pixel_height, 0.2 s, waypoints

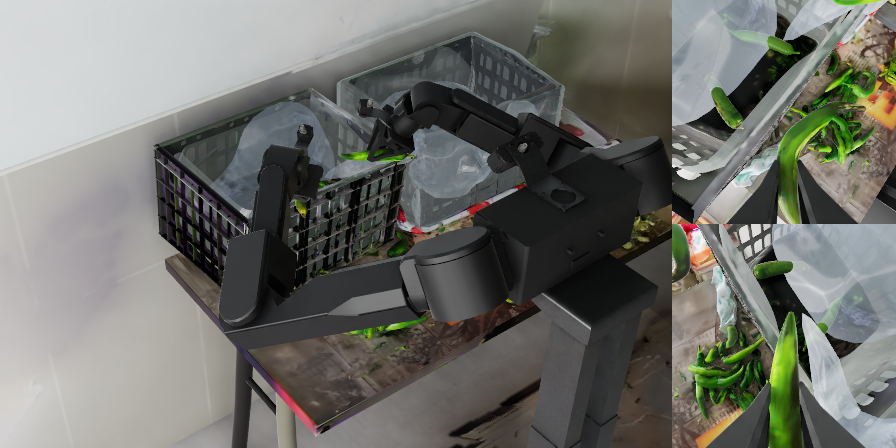R 75 1226 1754, -61 79 9, -5 -15 99, 19. L -68 1232 1629, 15 82 55, 96 2 -28, 13. Camera 1552, 0 63 78, 100 0 0

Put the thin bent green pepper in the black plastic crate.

R353131345493518501495 L287164345504485499495
